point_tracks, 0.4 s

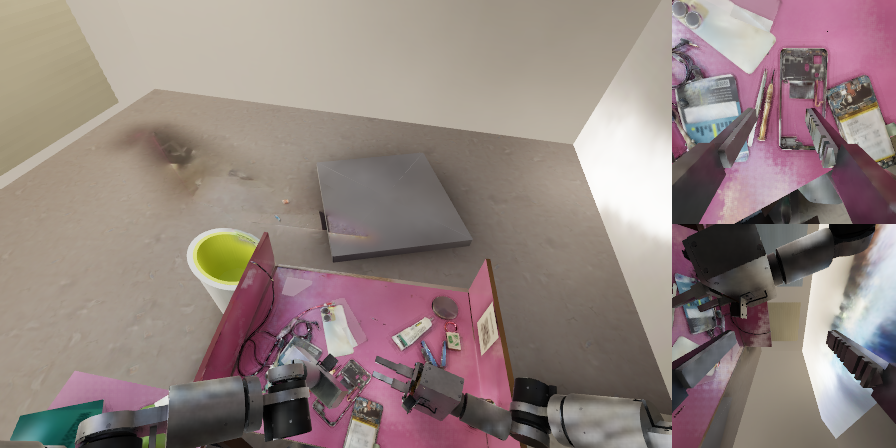R 92 304 672, -91 -30 29, -1 -69 -73, 78. L -20 391 815, 24 44 86, 75 48 -45, 42. Base. Camera 957, -1 -68 -73
0: (437.2, 394.7, 0.637)
1: (378.0, 376.7, 0.708)
2: (382.1, 360.1, 0.637)
10: (314.2, 375.9, 0.712)
11: (337.3, 386.1, 0.801)
12: (319.4, 369.2, 0.829)
base: (0.000, 0.000, 0.000)

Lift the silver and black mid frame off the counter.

0: (436.0, 395.9, 0.635)
1: (376.5, 378.1, 0.705)
2: (380.8, 361.5, 0.634)
10: (315.1, 376.1, 0.729)
11: (331.8, 383.5, 0.824)
12: (323.5, 375.5, 0.838)
